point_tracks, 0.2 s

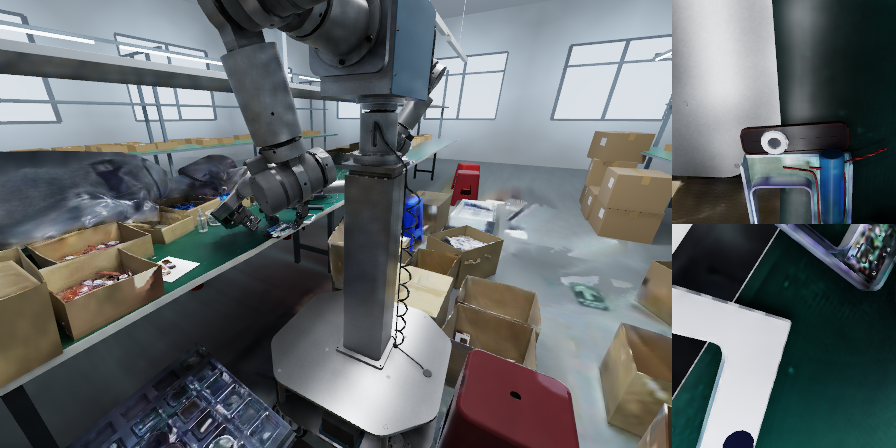R -182 -6 1044, -5 92 40, 74 30 -60, 65, tips -106 -37 152, -142 -110 148, -114 -125 150, -52 -80 41, -35 -101 42. L -249 -28 953, 65 59 47, -74 64 21, 77, tips -107 42 150, -141 124 144, -115 140 148, -46 83 41, -29 104 40. Camera 401, 0 -93 -37
0: (287.5, 192.1, 0.996)
1: (281.3, 219.2, 1.070)
2: (295.5, 225.9, 1.018)
3: (-0.106, -0.037, 0.152)
4: (-0.142, -0.110, 0.148)
5: (-0.114, -0.125, 0.150)
6: (-0.052, -0.080, 0.041)
7: (-0.035, -0.101, 0.042)
10: (235.8, 193.8, 0.897)
11: (254.9, 225.0, 0.964)
12: (273.9, 207.0, 0.943)
13: (-0.107, 0.042, 0.150)
14: (-0.141, 0.124, 0.144)
15: (-0.115, 0.140, 0.148)
16: (-0.046, 0.083, 0.041)
17: (-0.029, 0.104, 0.040)

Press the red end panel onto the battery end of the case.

0: (287.4, 192.2, 0.996)
1: (281.6, 219.5, 1.068)
2: (295.2, 225.7, 1.019)
3: (-0.105, -0.037, 0.152)
10: (235.8, 193.8, 0.897)
11: (255.1, 224.8, 0.963)
12: (273.7, 207.2, 0.943)
14: (-0.141, 0.124, 0.145)
16: (-0.047, 0.083, 0.040)
17: (-0.029, 0.104, 0.039)
